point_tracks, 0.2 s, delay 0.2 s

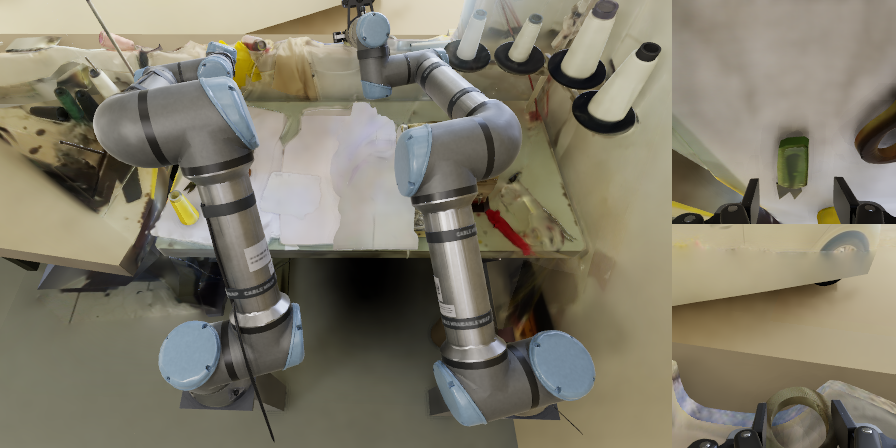R 49 -571 1173, -12 -40 91, 98 -17 6, 48. L -385 -179 1124, -30 86 41, 87 42 -25, 54. Camera 939, -2 -48 -88
0: (359.4, 33.7, 1.063)
1: (341.3, 37.2, 1.170)
2: (363.3, 34.2, 1.175)
10: (210.4, 122.5, 1.075)
11: (213.7, 167.4, 1.115)
12: (193.7, 157.8, 1.134)

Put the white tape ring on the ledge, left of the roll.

0: (355.9, 40.6, 1.098)
1: (344.6, 40.9, 1.204)
2: (353.2, 39.8, 1.206)
10: (210.4, 122.5, 1.075)
11: (213.7, 167.4, 1.115)
12: (193.8, 157.8, 1.134)
